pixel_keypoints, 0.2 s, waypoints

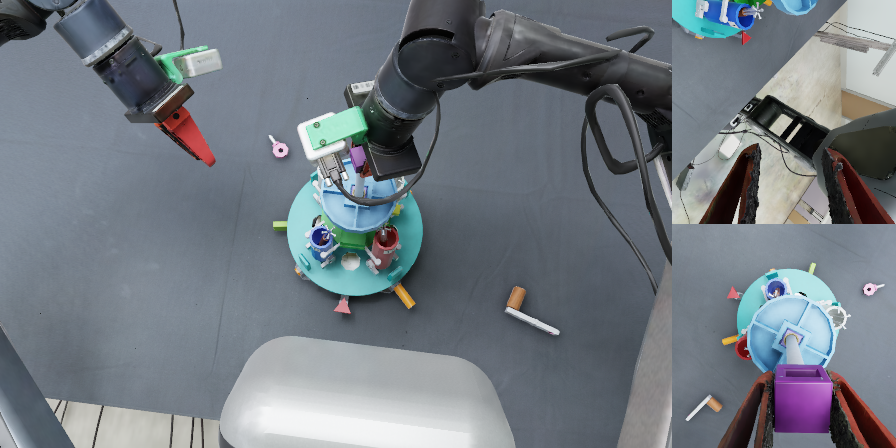R 35 -76 703, -24 33 91, -31 -92 25, 24. L -159 -79 709, 53 69 50, 57 14 -81, 31. Camera 1027, 0 -26 -96

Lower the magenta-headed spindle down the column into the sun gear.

R564332524533426522525391518 L292273500374400498354397503
